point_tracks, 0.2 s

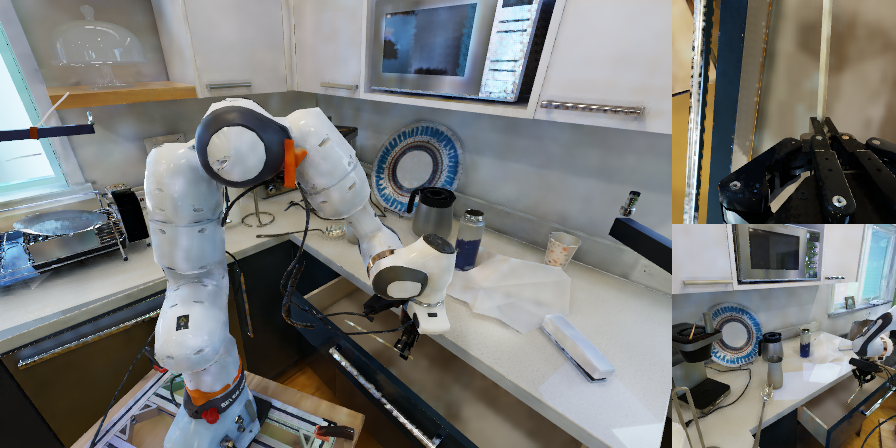R 178 333 803, -9 86 50, 64 -34 69, 6. Camera 626, 0 -88 -47
0: (415.3, 320.6, 0.742)
1: (402.9, 356.7, 0.794)
2: (407.8, 350.3, 0.812)

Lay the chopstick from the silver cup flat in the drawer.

0: (412.0, 335.3, 0.768)
1: (401.5, 368.0, 0.823)
2: (405.1, 363.0, 0.837)
